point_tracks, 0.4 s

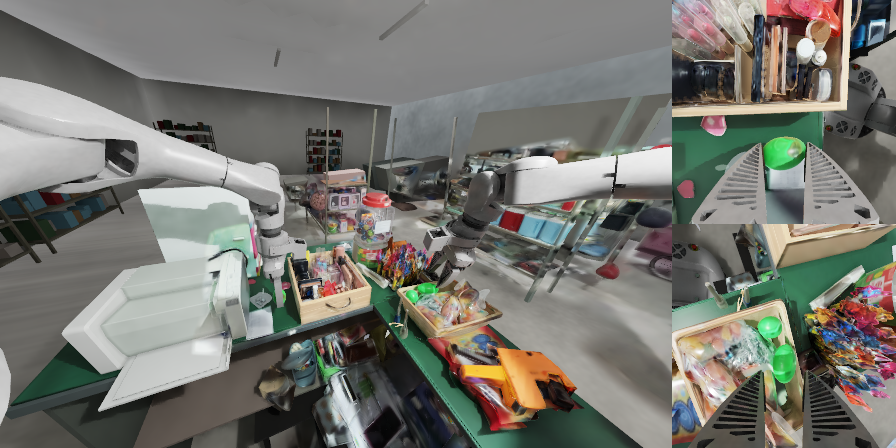R 333 177 625, -4 76 65, -2 -65 76, 52. L -190 242 630, -4 91 42, 34 40 -85, 56. Base. Camera 566, 4 -91 -41
0: (451.9, 253.2, 0.548)
1: (440.8, 286.8, 0.598)
2: (431.6, 268.2, 0.653)
10: (276.0, 267.1, 0.580)
11: (280.3, 304.8, 0.598)
12: (278.3, 288.3, 0.662)
base: (0.000, 0.000, 0.000)

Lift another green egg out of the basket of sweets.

0: (452.1, 252.9, 0.548)
1: (440.9, 286.4, 0.599)
2: (431.7, 267.9, 0.653)
10: (276.1, 267.6, 0.583)
11: (280.3, 304.7, 0.602)
12: (278.5, 289.2, 0.663)
base: (0.000, 0.000, 0.001)
